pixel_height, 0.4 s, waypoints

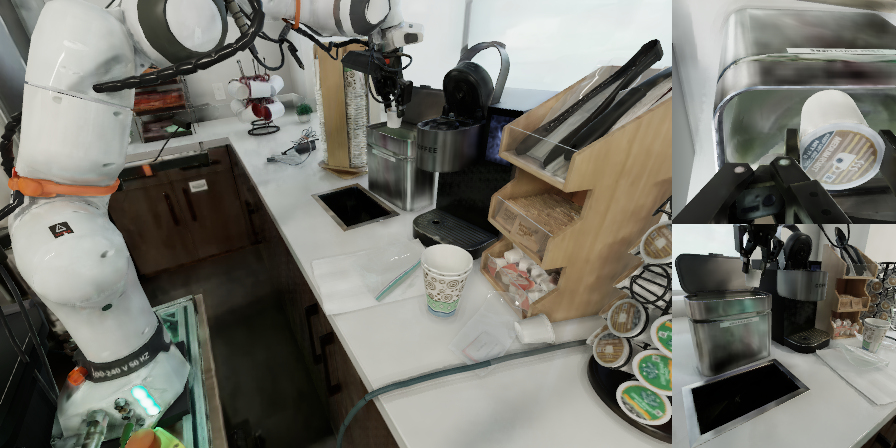R 144 197 934, 15 96 25, -52 -13 85, 49. Camera 487, -4 50 87, 100 9 0

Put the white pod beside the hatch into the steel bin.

R403113280502501501460
